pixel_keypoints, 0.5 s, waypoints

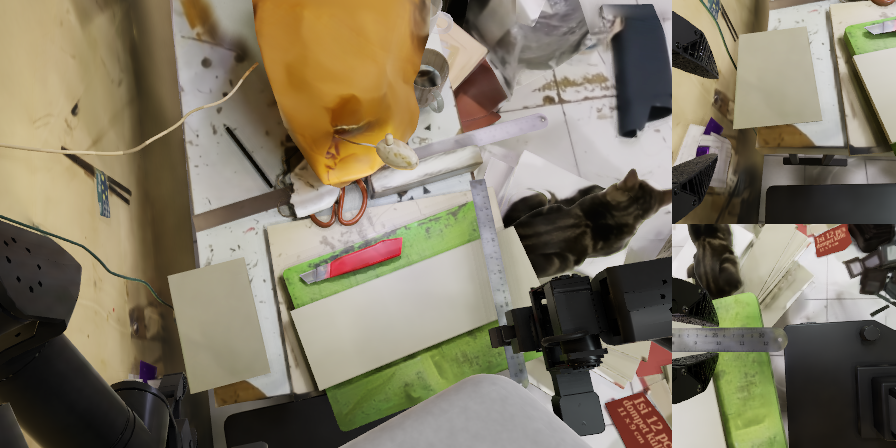R 261 166 941, 0 25 97, -99 14 -4, 26. L -214 259 913, -6 -19 98, 12 97 19, 74. Camera 1029, 0 -25 -97

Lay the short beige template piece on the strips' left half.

R704675435684679443671687443 L336835500358811500347725500
